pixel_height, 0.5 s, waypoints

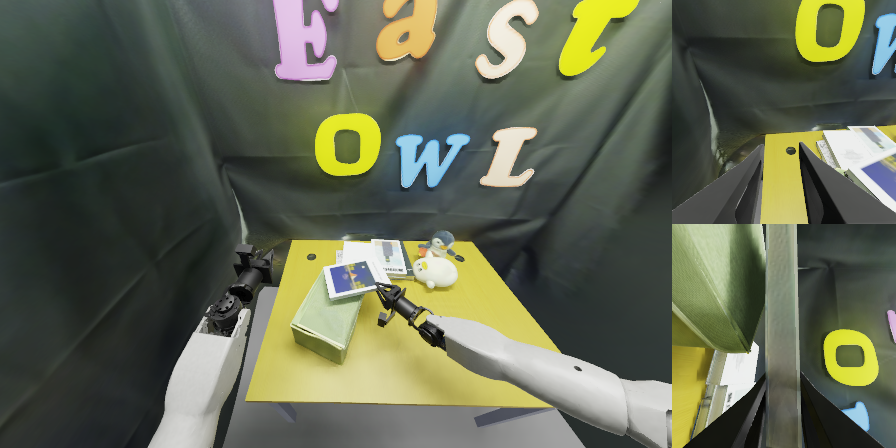R 158 618 411, -66 8 75, -5 -100 7, 29. L -226 450 424, 11 8 99, 99 0 -11, 35. Base. Camera 845, 0 61 79, 100 0 0

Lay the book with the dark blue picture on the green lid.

R370300224501495499471 L266253396500500500501 B500500500
